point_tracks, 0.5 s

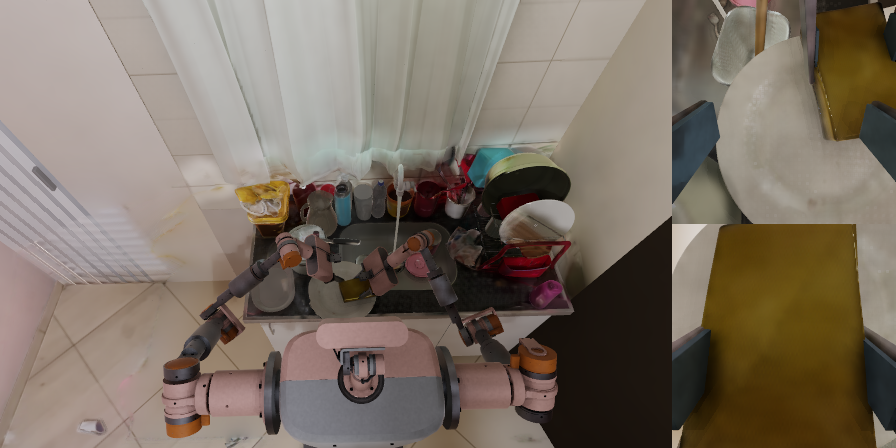R 82 227 1415, -57 57 59, -26 -81 53, 64. L 9 158 1395, 56 38 74, 12 84 -53, 77. Camera 1504, -3 -55 -84
0: (380.6, 270.8, 1.344)
1: (362.5, 298.2, 1.393)
2: (355.7, 277.3, 1.437)
10: (318.2, 258.2, 1.306)
11: (340.2, 281.7, 1.369)
12: (336.8, 256.7, 1.420)

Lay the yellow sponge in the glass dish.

0: (380.6, 270.8, 1.344)
1: (361.7, 295.6, 1.398)
2: (356.5, 279.8, 1.431)
10: (312.6, 287.2, 1.296)
11: (343.9, 302.7, 1.345)
12: (336.3, 277.5, 1.398)
